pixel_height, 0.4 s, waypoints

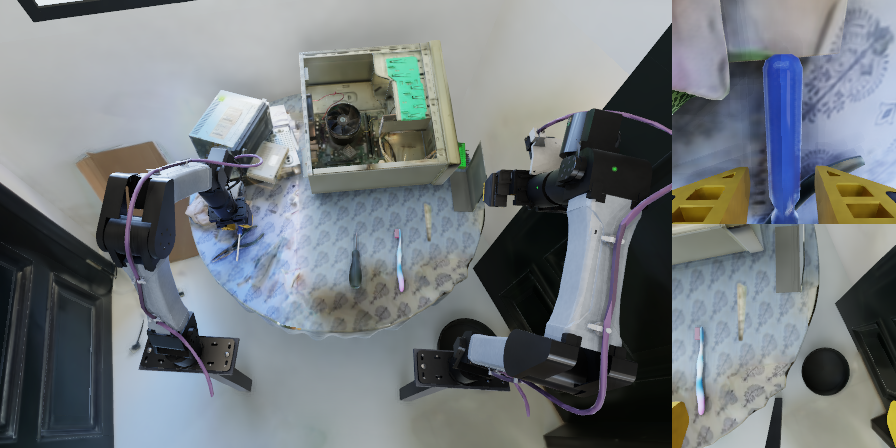R 366 565 392, 4 87 49, 100 -1 -7, 93. L -243 868 490, 17 99 2, 98 -17 8, 29. Camera 886, 2 87 50, 100 -3 0

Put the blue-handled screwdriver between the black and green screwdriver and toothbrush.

R519195321 L239224022500500500471
